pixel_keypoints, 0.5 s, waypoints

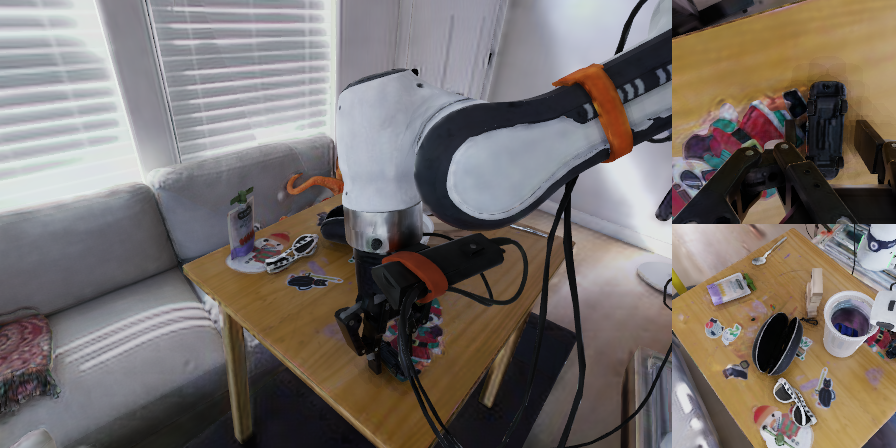R 72 175 491, 10 93 34, -86 25 -44, 48. Camera 418, 1 -86 -51

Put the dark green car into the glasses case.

R550578497560693476548703519
